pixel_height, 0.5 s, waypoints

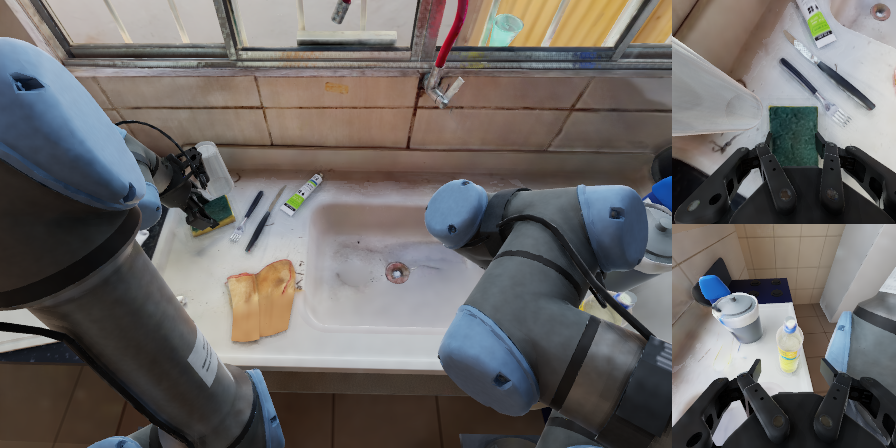R 366 541 208, 76 64 -8, -10 0 -99, 88. L -300 731 490, 31 94 16, 45 0 -89, 63. Camera 846, 0 85 53, 100 0 0

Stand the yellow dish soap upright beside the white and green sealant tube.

R578302290500500500499 L208209140500500500460
